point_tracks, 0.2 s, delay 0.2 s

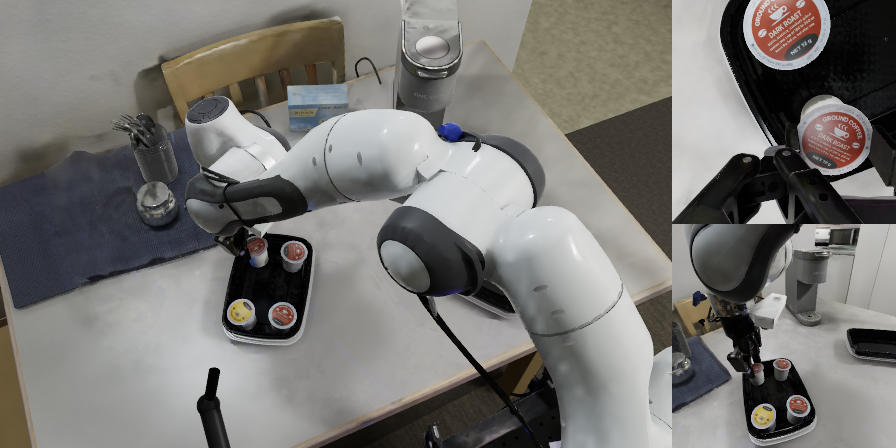R -155 40 1301, 12 62 78, -55 69 -47, 49. Camera 1159, 0 -56 -83
0: (239.8, 204.3, 1.208)
1: (265.1, 232.2, 1.317)
2: (242.8, 258.1, 1.285)

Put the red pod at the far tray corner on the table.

0: (239.5, 201.1, 1.197)
1: (258.7, 236.8, 1.298)
2: (249.2, 247.8, 1.284)
